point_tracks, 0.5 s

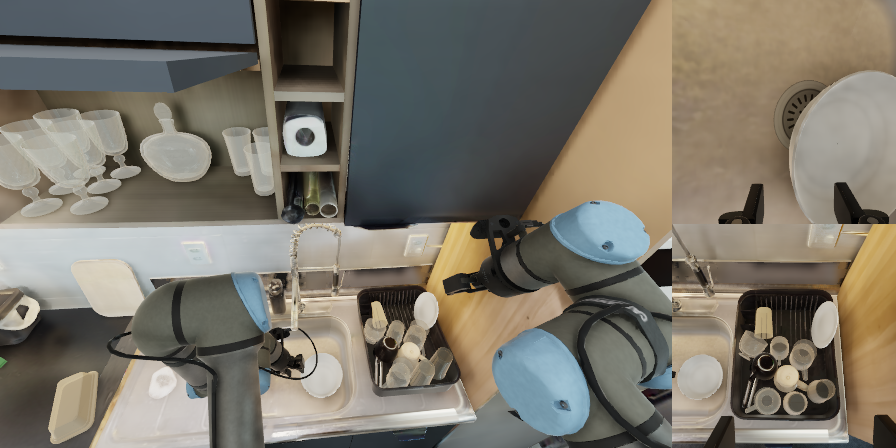R 285 140 580, -5 42 91, 99 -6 8, 88. L -153 562 1022, 37 70 61, 92 -34 -17, 49. Camera 1183, 4 -78 -63
0: (501.7, 275.6, 0.471)
1: (444.0, 291.0, 0.576)
2: (491.5, 287.0, 0.584)
10: (280.1, 359.2, 0.949)
11: (303.9, 369.1, 1.017)
12: (287.6, 373.7, 1.028)

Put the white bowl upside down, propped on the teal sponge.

10: (282.4, 360.8, 0.959)
11: (305.7, 370.6, 1.027)
12: (289.8, 375.0, 1.039)
